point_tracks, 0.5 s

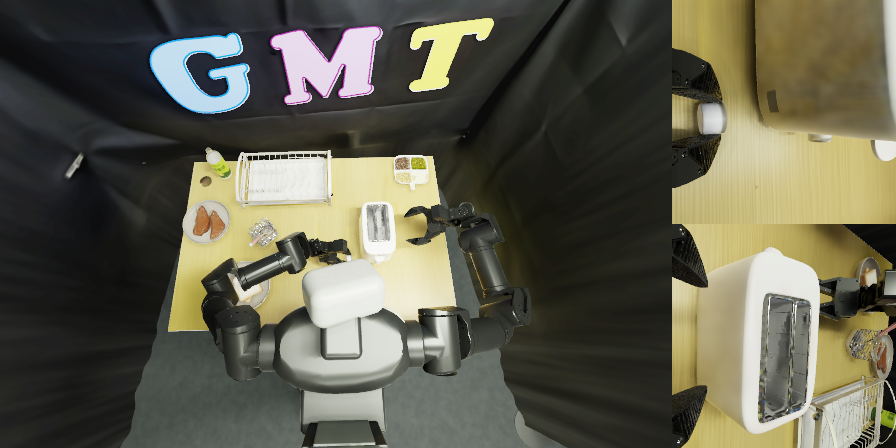R 274 20 1196, -74 20 65, -2 -96 27, 92. L 57 152 1292, 65 27 71, -2 94 -33, 31. Camera 1287, -1 -34 -94
0: (431.5, 222.9, 1.118)
1: (404.7, 242.5, 1.180)
2: (402.3, 215.7, 1.211)
10: (331.0, 253.4, 1.206)
11: (349.1, 264.4, 1.284)
12: (349.2, 253.1, 1.300)

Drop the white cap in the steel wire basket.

10: (322.9, 247.5, 1.152)
11: (342.3, 256.9, 1.233)
12: (342.4, 249.9, 1.243)
